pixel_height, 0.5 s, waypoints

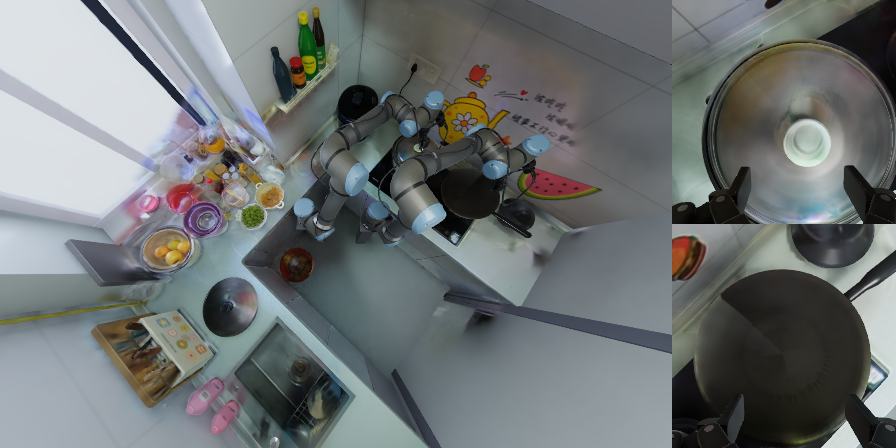R 761 892 448, 21 98 2, 8 0 -100, 87. L 451 939 723, 19 98 9, 37 2 -93, 82. Camera 1220, -2 97 25, 100 2 0

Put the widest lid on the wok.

R489197325499518498499 L389142257497497484499
